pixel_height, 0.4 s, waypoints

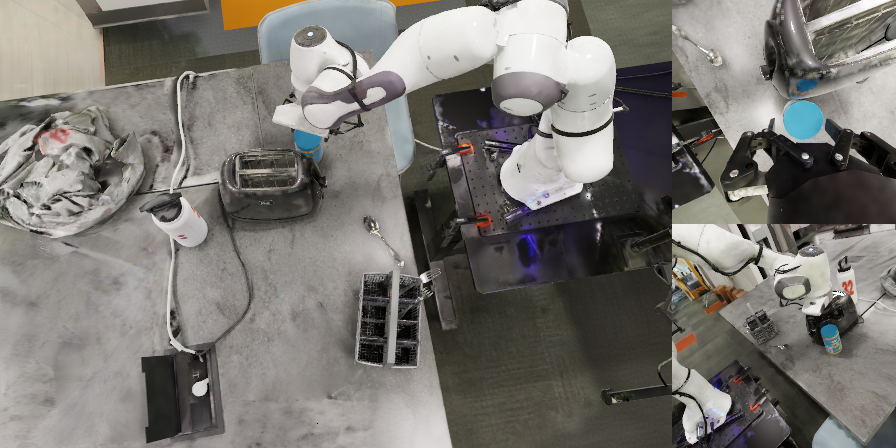R -68 1287 590, -5 98 -20, -95 2 31, 88. Camera 1423, 0 97 26, 100 0 0

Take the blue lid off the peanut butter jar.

R308138118500498502500
